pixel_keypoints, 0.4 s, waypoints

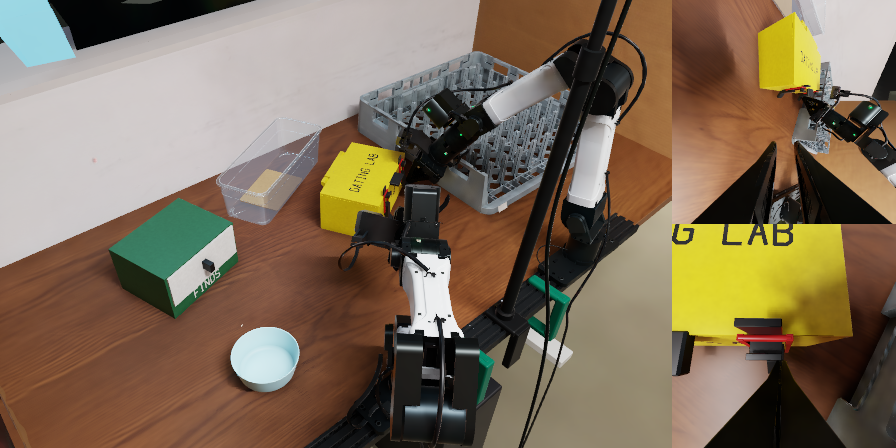R 180 -109 1368, -54 49 68, 34 -62 71, 0. L 128 10 1091, -2 -17 99, 18 -97 -16, 17. Camera 881, 0 -75 -66

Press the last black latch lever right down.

R606394504572442503574435503 L577526500570491500566524500
